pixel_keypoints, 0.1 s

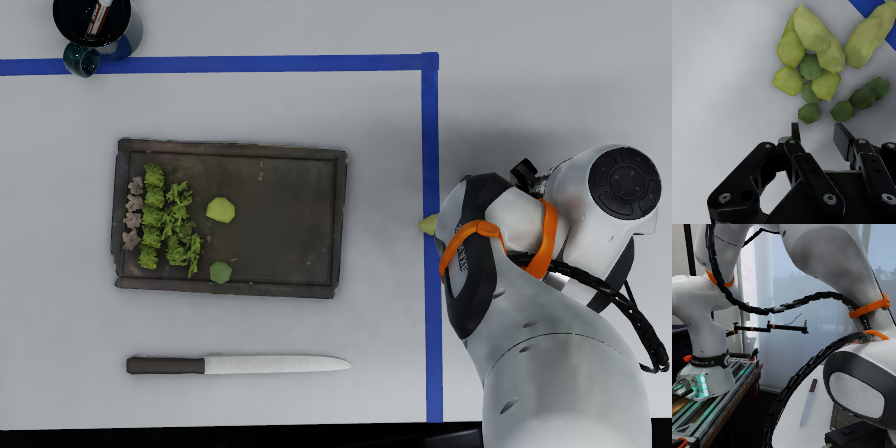R 270 -16 1060, 2 6 100, -64 -77 6, 41. Camera 1117, 0 -7 -100

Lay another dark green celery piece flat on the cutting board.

R724469501715510501683453501
